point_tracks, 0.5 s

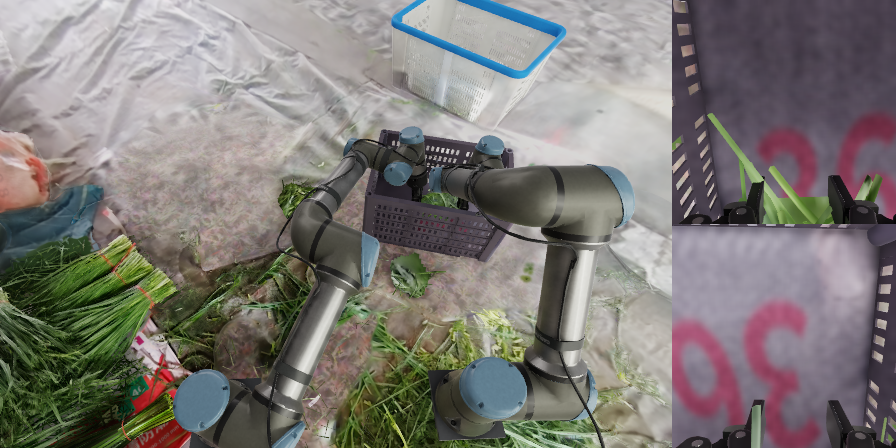R 439 -51 1363, -5 61 79, -23 77 -60, 45. L 306 -74 1392, 22 65 73, 22 -76 61, 45. Camera 1237, -1 -56 -83
0: (468.0, 187.4, 1.268)
1: (457.3, 203.4, 1.383)
2: (456.7, 216.7, 1.344)
10: (416.6, 180.4, 1.304)
11: (419.5, 197.7, 1.412)
12: (417.9, 210.6, 1.372)

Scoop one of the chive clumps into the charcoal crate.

0: (467.4, 191.8, 1.287)
1: (456.9, 207.3, 1.402)
2: (456.2, 220.4, 1.363)
10: (417.0, 185.1, 1.322)
11: (419.4, 202.0, 1.430)
12: (417.9, 214.6, 1.391)
